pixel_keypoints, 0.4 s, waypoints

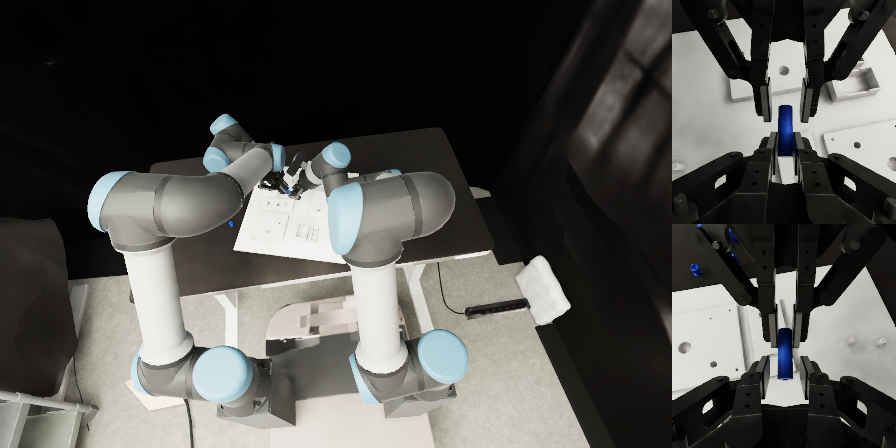R -142 -113 1237, -52 28 81, 35 -80 49, 28. L -184 -126 1248, 55 60 57, -35 79 -49, 13. Camera 1076, -2 -53 -85

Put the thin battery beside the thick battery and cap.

R498430493480456501487446496 L410397478433437482436431477
